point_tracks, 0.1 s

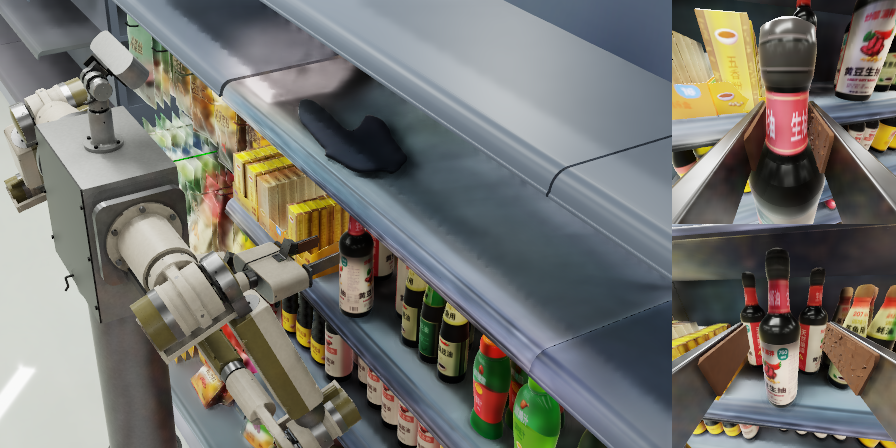R -26 55 2101, 82 -31 48, 58 43 -69, 68. L -158 103 2334, 97 -12 23, 26 51 -82, 33. Camera 1343, 0 -85 -53
0: (273.1, 270.7, 2.042)
1: (311.0, 241.4, 2.131)
2: (335.6, 260.9, 2.070)
10: (213.2, 276.8, 2.307)
11: (268.4, 276.2, 2.312)
12: (263.6, 263.2, 2.356)

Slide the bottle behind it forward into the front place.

0: (273.1, 272.7, 2.040)
1: (311.2, 243.5, 2.128)
2: (335.6, 262.8, 2.068)
10: (213.5, 275.6, 2.301)
11: (267.2, 270.3, 2.322)
12: (265.3, 265.5, 2.339)
